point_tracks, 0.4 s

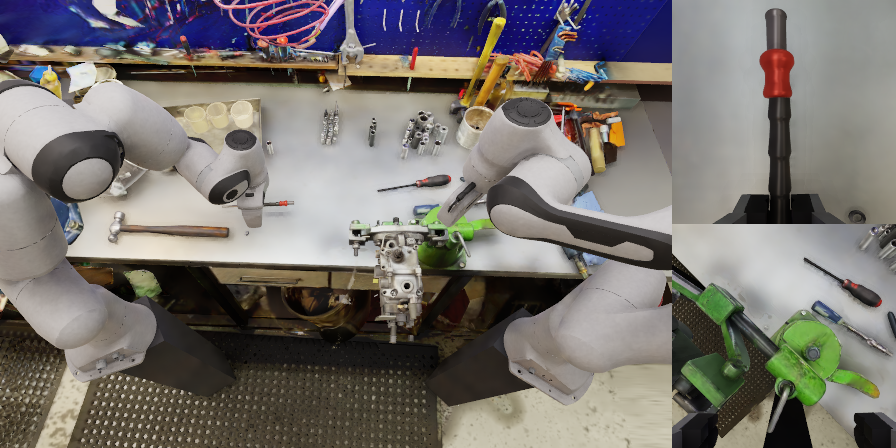R 277 -43 873, -4 45 89, 72 -60 34, 78. L -221 -58 1173, -2 47 88, 4 88 -47, 12. Camera 1077, 1 -45 -89
0: (487.3, 171.9, 0.766)
1: (452.0, 217.4, 0.856)
2: (480.3, 190.6, 0.889)
10: (252.1, 180.1, 1.067)
11: (258.4, 208.5, 1.165)
12: (258.9, 198.9, 1.180)

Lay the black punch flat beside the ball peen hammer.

0: (487.3, 171.9, 0.766)
1: (452.0, 217.5, 0.856)
2: (480.3, 190.6, 0.889)
10: (220.3, 175.6, 1.058)
11: (230.0, 202.3, 1.160)
12: (230.7, 196.2, 1.169)
